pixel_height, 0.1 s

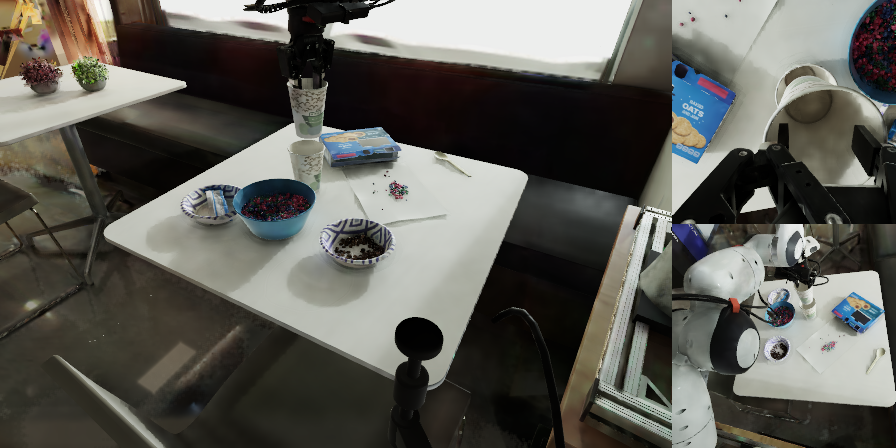R -62 274 903, -2 100 1, -69 -1 -72, 55. Camera 525, 0 57 82, 100 0 0

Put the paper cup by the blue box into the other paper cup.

R302098233499503497501
